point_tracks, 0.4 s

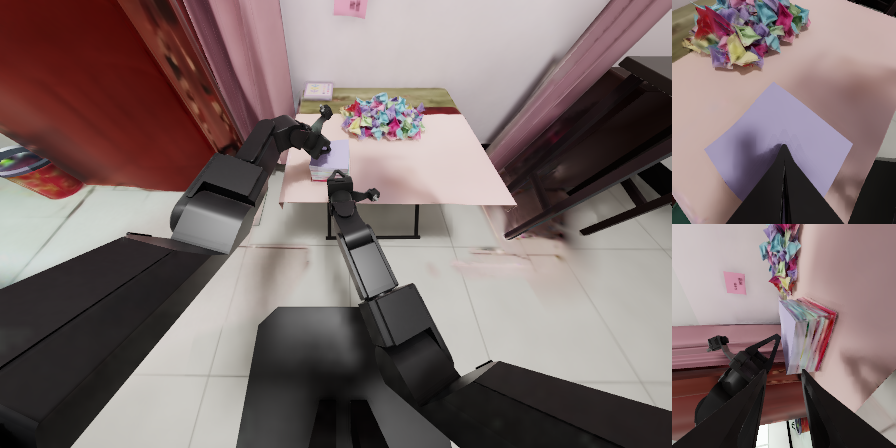R 4 -139 572, -10 -77 63, 3 63 77, 40. L -27 -252 640, 57 -2 82, 61 68 -40, 0. Base. Camera 526, 0 -50 -86
0: (342.4, 206.1, 0.496)
1: (337.2, 169.8, 0.549)
2: (337.7, 186.0, 0.595)
10: (303.0, 137.5, 0.541)
11: (329.9, 151.6, 0.636)
12: (326.4, 148.5, 0.644)
base: (0.000, 0.000, 0.000)

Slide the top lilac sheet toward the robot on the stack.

0: (337.9, 208.0, 0.511)
1: (335.6, 172.3, 0.564)
2: (335.2, 187.8, 0.610)
10: (303.5, 139.4, 0.547)
11: (330.1, 153.0, 0.641)
12: (326.6, 150.0, 0.649)
